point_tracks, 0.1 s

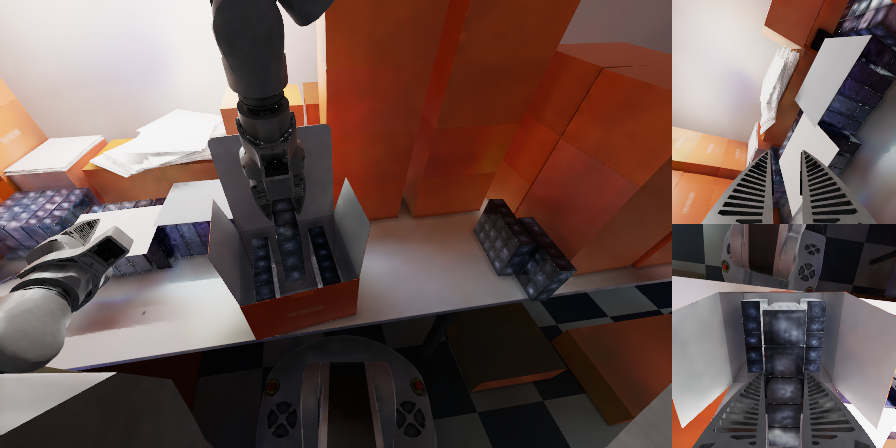R -109 -29 559, -5 55 83, -96 19 -18, 48. L -477 17 555, -41 -35 84, 45 73 52, 36. Base. Head 0 44. Camera 682, -1 -71 -70
0: (275.4, 168.1, 0.459)
1: (299.6, 207.1, 0.565)
2: (266.7, 213.2, 0.553)
10: (80.6, 259.0, 0.454)
11: (115.2, 241.7, 0.570)
12: (90.8, 222.3, 0.541)
base: (0.000, 0.000, 0.000)
head: (0.000, 0.773)

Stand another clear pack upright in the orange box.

0: (277.0, 180.2, 0.476)
1: (297.3, 216.5, 0.581)
2: (270.6, 221.4, 0.570)
10: (80.5, 258.9, 0.454)
11: (115.3, 241.8, 0.570)
12: (90.6, 222.2, 0.541)
